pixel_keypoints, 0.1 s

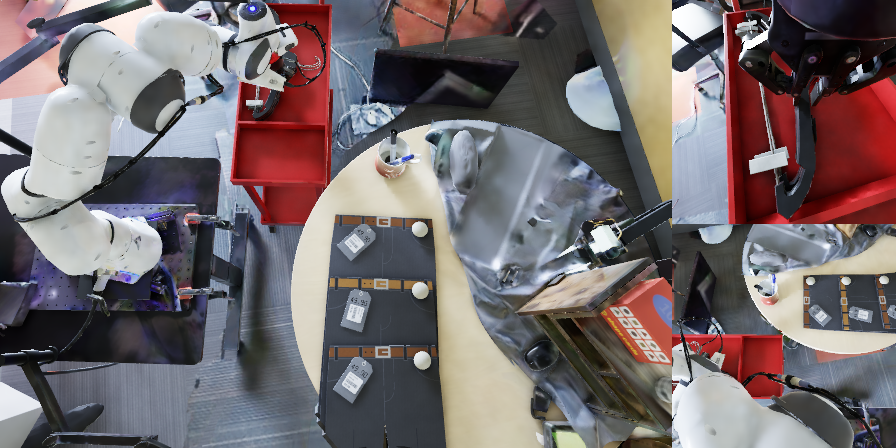R -187 -455 1336, 3 17 99, 96 27 -8, 24. Camera 1197, 0 -24 -97

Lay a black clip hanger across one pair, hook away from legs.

R441260466444291468450293470
